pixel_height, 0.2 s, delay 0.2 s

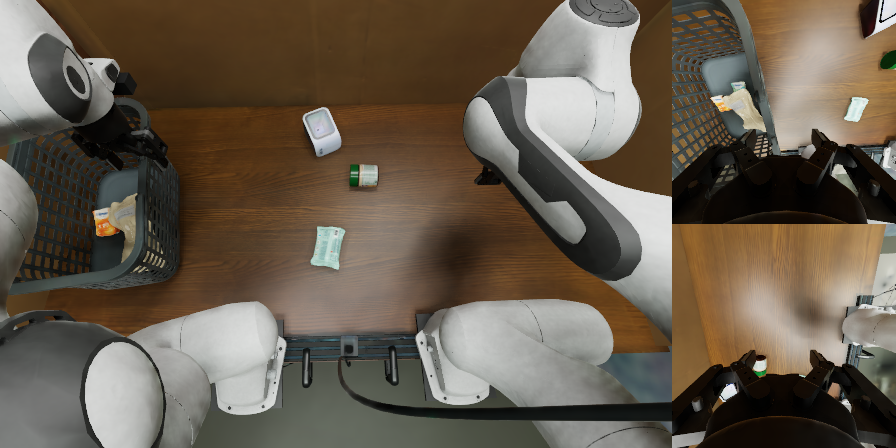R 285 575 340, 0 100 2, 2 2 -100, 85. L -393 576 329, 3 99 -12, 100 -3 -2, 85. Camera 907, 0 94 33, 100 0 0

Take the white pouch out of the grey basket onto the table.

L089189286495467497499
